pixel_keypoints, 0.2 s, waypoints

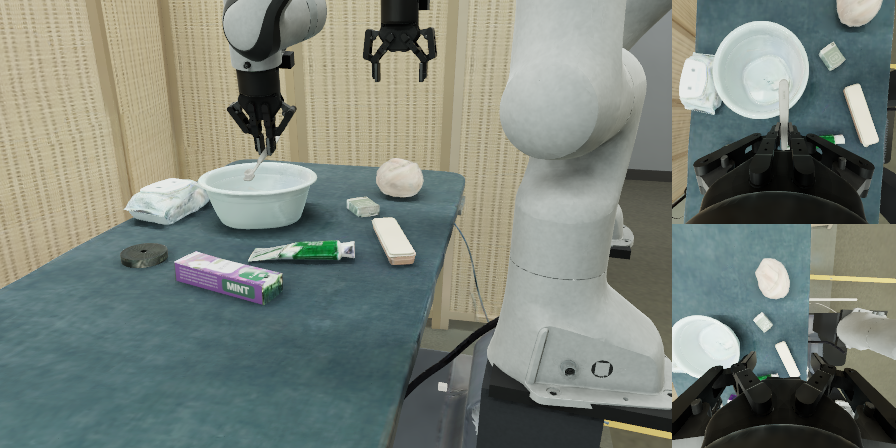R 130 -297 1187, 3 94 33, 94 8 -32, 85. L -134 -151 1102, 3 83 55, 98 10 -20, 11. Camera 433, -1 -94 -34

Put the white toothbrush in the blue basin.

L412292589425373589415373586
